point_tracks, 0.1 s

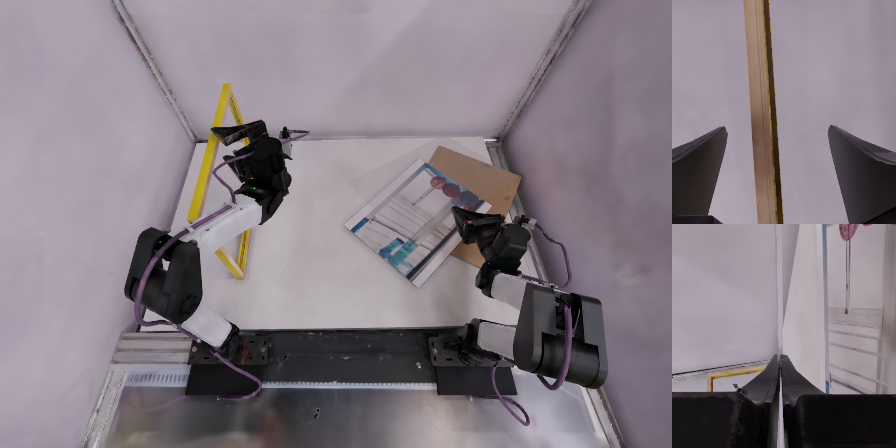R 335 -37 842, -8 -73 68, 13 67 73, 1. L -272 -194 750, -64 -64 43, 0 55 83, 85. Camera 856, -3 -51 -86
0: (475.0, 244.6, 0.760)
1: (458.7, 207.9, 0.834)
2: (457.5, 213.3, 0.849)
10: (250.2, 172.6, 0.699)
11: (230.9, 160.1, 0.794)
12: (217.8, 127.1, 0.706)

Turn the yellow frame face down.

0: (475.0, 244.8, 0.760)
1: (458.7, 208.2, 0.834)
2: (457.5, 213.3, 0.849)
10: (247.9, 171.8, 0.688)
11: (227.7, 158.0, 0.780)
12: (212.6, 125.5, 0.689)
